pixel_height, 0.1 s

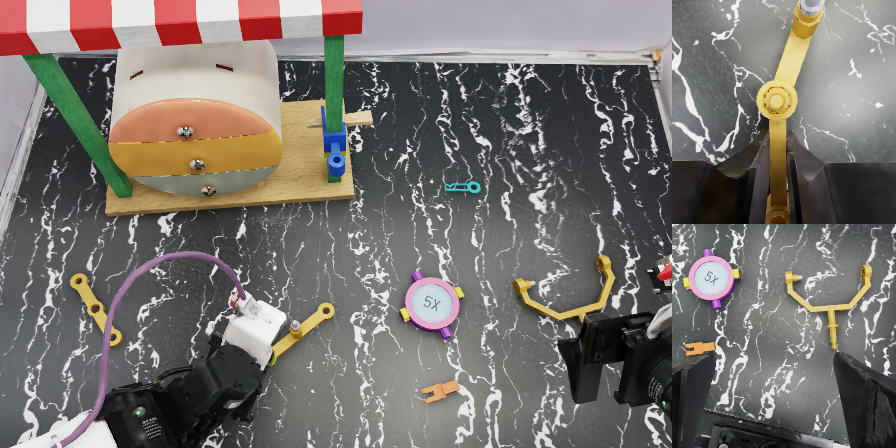R 293 618 173, -15 57 81, 98 0 18, 89. L -112 821 180, 35 71 61, 87 0 -50, 11. Camera 853, 0 90 44, 100 0 0

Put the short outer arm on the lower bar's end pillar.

R610336236500500500501 L255371031501501500489
